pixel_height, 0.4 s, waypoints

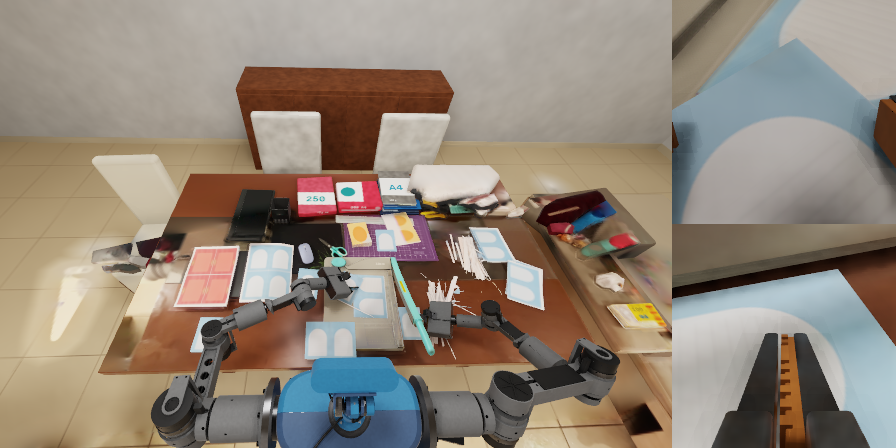R 355 1137 433, -84 49 26, 29 -1 96, 0. L 97 1094 571, 72 59 37, 45 1 -89, 66. Camera 1156, 2 78 63, 100 -3 0

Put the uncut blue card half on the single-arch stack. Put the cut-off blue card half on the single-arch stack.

R415323017500499500500 L349281062499507498501
